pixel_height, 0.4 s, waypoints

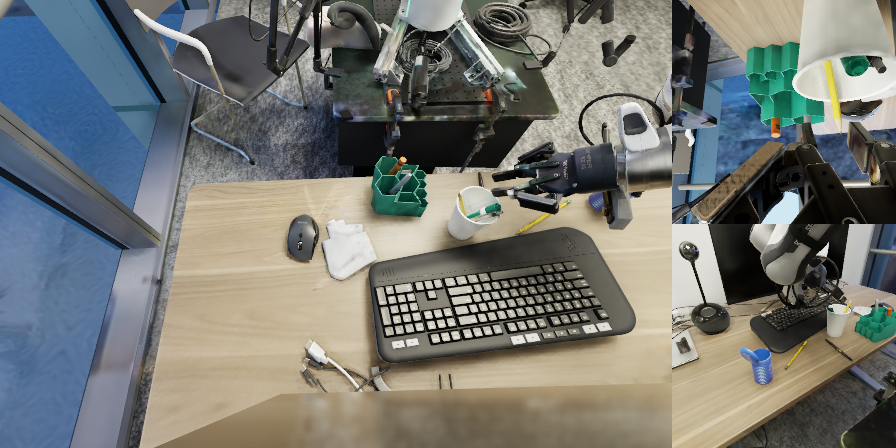R 309 489 325, -75 63 20, -25 1 -97, 32. Camera 651, 0 90 44, 100 -1 0

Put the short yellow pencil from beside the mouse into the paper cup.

R537167230500500501543
